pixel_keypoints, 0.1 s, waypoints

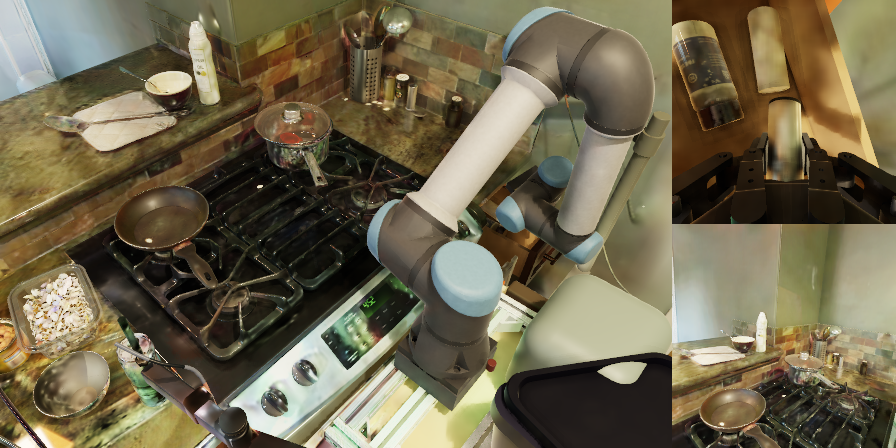R 533 -9 1389, 12 39 91, 85 -52 10, 27. Camera 1052, 0 -72 -69

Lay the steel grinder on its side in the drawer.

R699475510684506510694497508
